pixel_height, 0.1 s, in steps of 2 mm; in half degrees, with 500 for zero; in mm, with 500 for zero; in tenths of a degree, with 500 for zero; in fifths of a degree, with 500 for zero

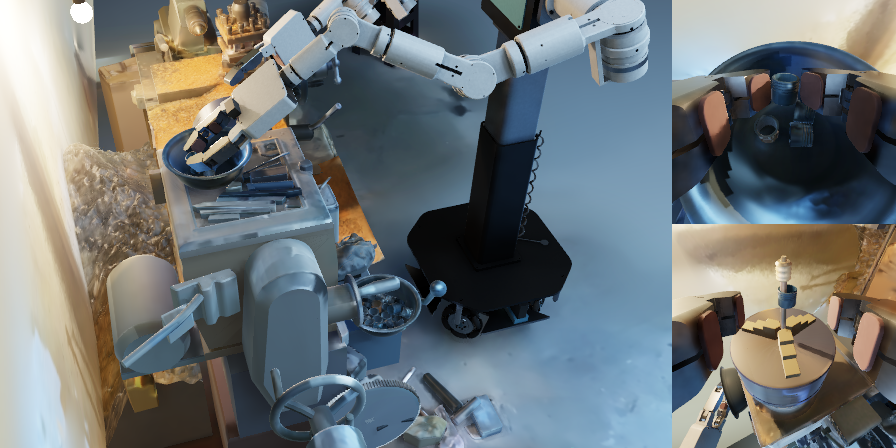R -270 1255 1923, -67 40 -62, 45 89 9, 101. L -326 1105 1436, -77 61 -20, -25 1 97, 27. Base. Head 0 35. Camera 2258, 0 67 74, 100 0 0

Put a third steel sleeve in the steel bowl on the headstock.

R241096501500500500499 L190163571501500500499 E500501
